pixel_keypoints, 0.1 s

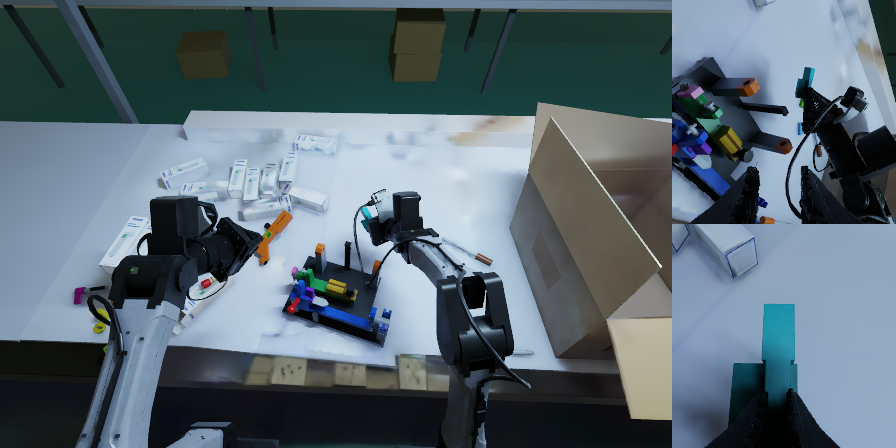R 105 -4 959, -35 -17 92, 89 -36 27, 11. L -158 34 668, 43 -13 89, 55 -75 -38, 23. Camera 872, -1 -62 -78

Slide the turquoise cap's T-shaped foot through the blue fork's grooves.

R562506454531490450537484447 L377554532434531514424558516
